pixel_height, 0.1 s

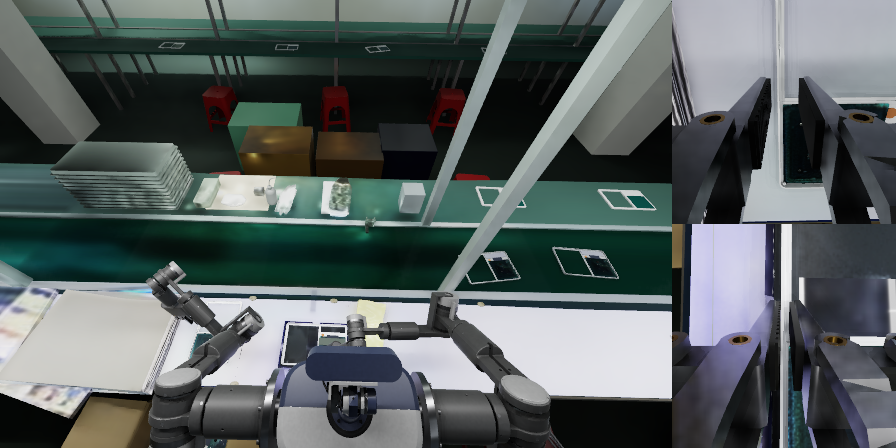R -79 1228 271, -47 88 2, 4 0 100, 6. L -598 1188 432, 1 100 1, 100 -1 -2, 19. Camera 1263, 1 77 63, 100 -1 0

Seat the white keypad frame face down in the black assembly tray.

R314365035500500500515 L194322071500500501502
